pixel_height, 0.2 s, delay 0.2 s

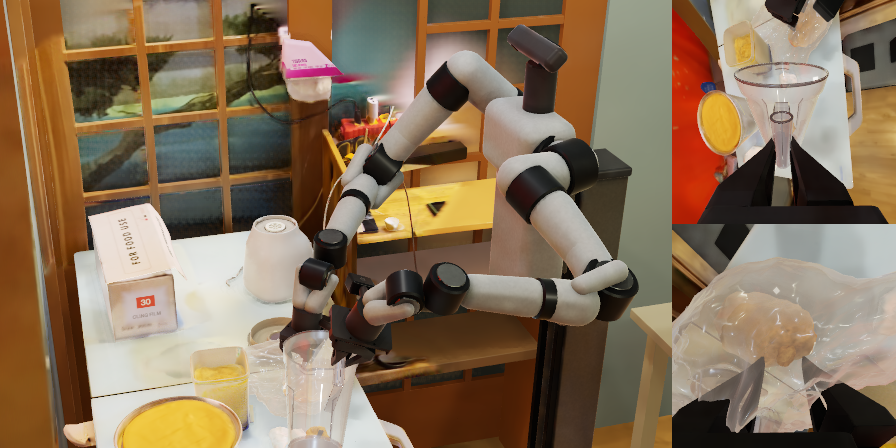R -64 1138 1712, -8 100 5, -43 1 -90, 45. L 6 949 1440, -38 88 29, 92 36 14, 16. Camera 1203, 0 44 90, 100 0 0

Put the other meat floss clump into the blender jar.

R303369055499499500502 L340360254500500500484
